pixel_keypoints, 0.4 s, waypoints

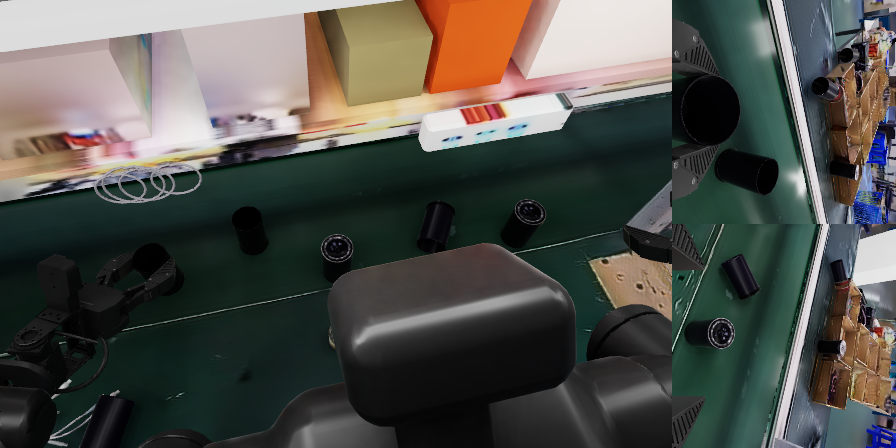R 472 -18 712, -44 -27 86, 84 -47 28, 108. L -327 67 822, 27 -45 85, 96 21 -20, 61. Camera 863, 0 -53 -85

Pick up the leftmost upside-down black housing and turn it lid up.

L317613503367538478351537481
